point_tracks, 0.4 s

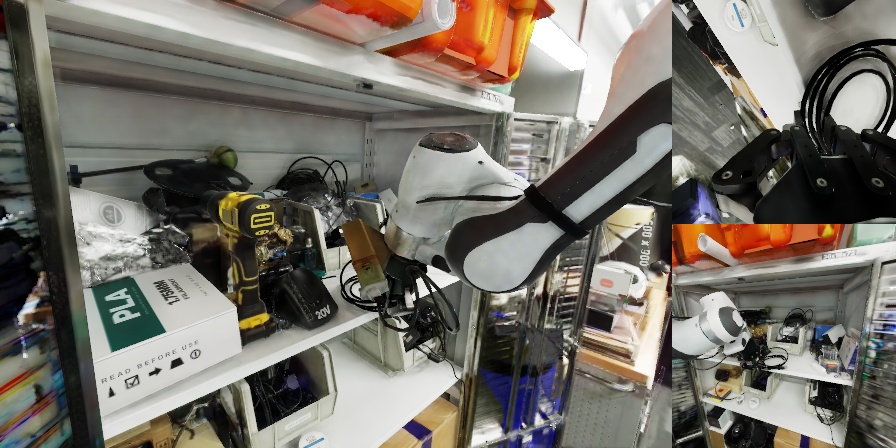R 95 157 623, -14 76 63, -19 -64 74, 25. Camera 286, 3 -98 -21
0: (402.8, 263.3, 0.548)
1: (389.9, 316.9, 0.607)
2: (382.6, 297.3, 0.640)

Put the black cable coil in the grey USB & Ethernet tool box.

0: (406.8, 263.1, 0.538)
1: (391.5, 312.2, 0.606)
2: (388.1, 303.3, 0.621)
